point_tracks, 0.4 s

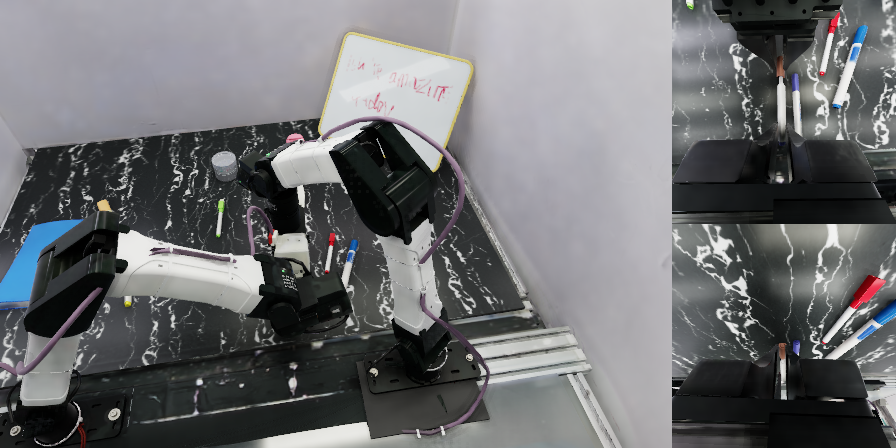R -94 76 909, 0 59 81, 99 -9 6, 11. L -81 151 834, -8 -13 99, 100 -6 8, 11. Camera 765, 0 -67 -75
0: (285.2, 226.9, 0.812)
1: (283.3, 261.4, 0.908)
2: (298.3, 260.0, 0.910)
10: (292.2, 326.0, 0.716)
11: (301.4, 302.9, 0.836)
12: (284.9, 304.2, 0.833)

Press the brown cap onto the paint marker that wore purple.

0: (286.0, 227.7, 0.809)
1: (286.4, 263.1, 0.904)
2: (296.1, 262.3, 0.905)
10: (292.1, 326.1, 0.716)
11: (298.4, 303.2, 0.835)
12: (287.8, 304.0, 0.834)
